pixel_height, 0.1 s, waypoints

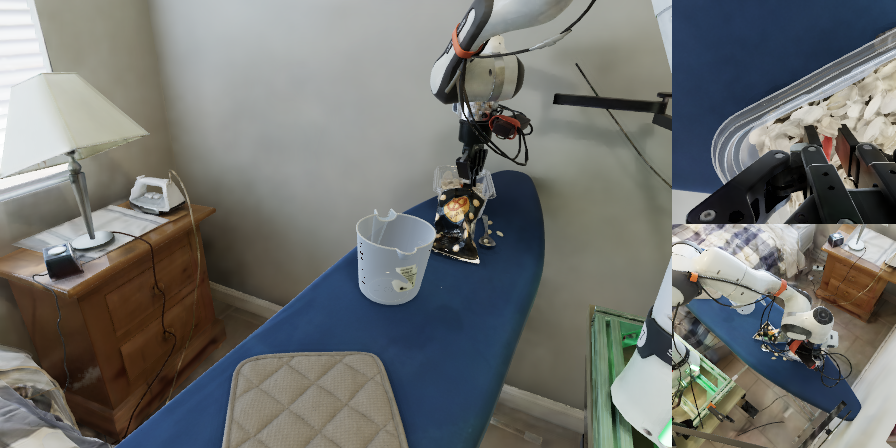R 328 395 1040, 1 100 -2, -63 -1 -77, 18. Camera 432, -1 43 90, 100 1 0

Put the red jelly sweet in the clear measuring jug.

R470188034502500500499
